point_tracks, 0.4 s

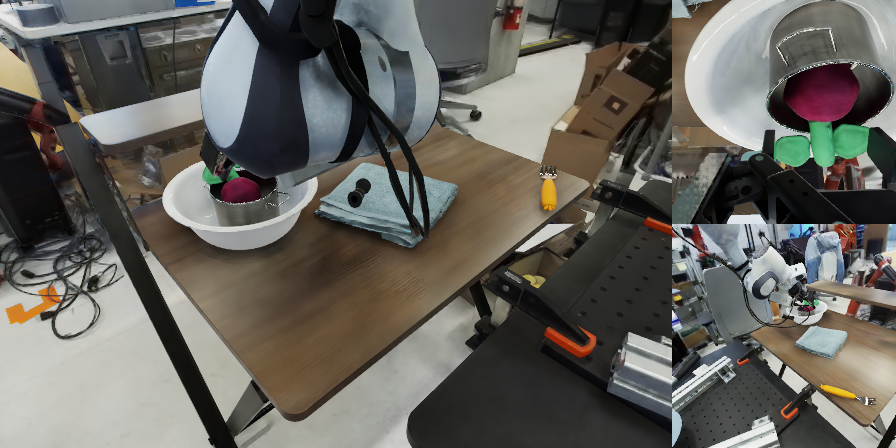R -124 -83 575, -43 38 82, -71 42 -56, 69. Camera 374, -1 -81 -59
0: (271.7, 110.4, 0.476)
1: (271.1, 152.5, 0.600)
2: (216.2, 174.6, 0.550)

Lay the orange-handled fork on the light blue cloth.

0: (328.6, 66.1, 0.442)
1: (328.1, 131.3, 0.563)
2: (267.4, 144.5, 0.519)
